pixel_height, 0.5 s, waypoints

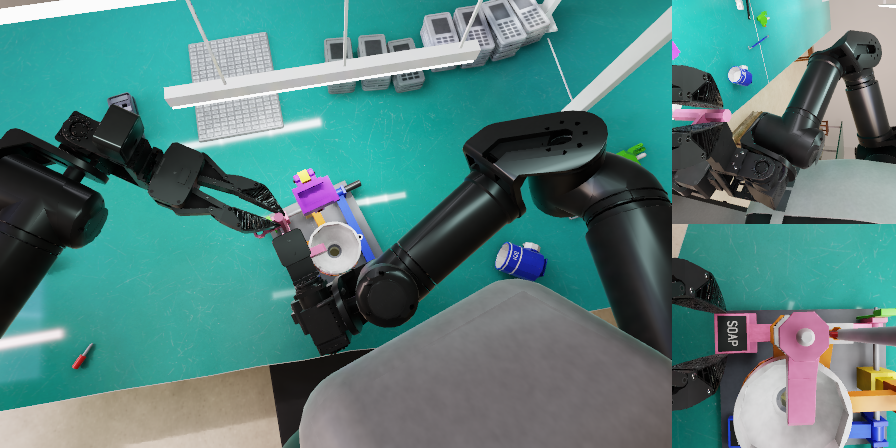R -37 767 62, -8 98 18, 90 -1 44, 41. L -88 521 157, 91 27 -31, -33 1 -95, 13. Camera 861, 0 96 27, 100 0 0

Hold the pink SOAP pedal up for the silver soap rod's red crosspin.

R317299094500500500459 L280227284500500500487
